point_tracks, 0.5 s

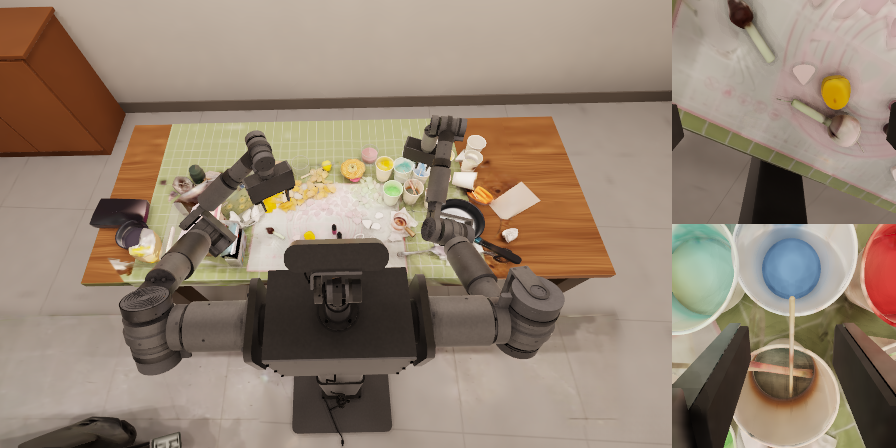R 327 -218 1357, 11 27 96, 92 33 -20, 31. L -204 -71 1215, 4 51 86, 88 -43 21, 79. Camera 1255, -2 -47 -88
0: (425.9, 152.3, 1.242)
1: (415.2, 165.0, 1.362)
2: (428.2, 169.0, 1.352)
10: (269.3, 181.5, 1.112)
11: (289.6, 197.2, 1.226)
12: (263.0, 209.2, 1.204)

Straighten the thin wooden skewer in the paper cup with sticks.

0: (425.3, 155.5, 1.267)
1: (416.0, 167.9, 1.386)
2: (426.5, 170.9, 1.378)
10: (269.3, 181.5, 1.112)
11: (289.6, 197.1, 1.226)
12: (262.9, 209.3, 1.204)
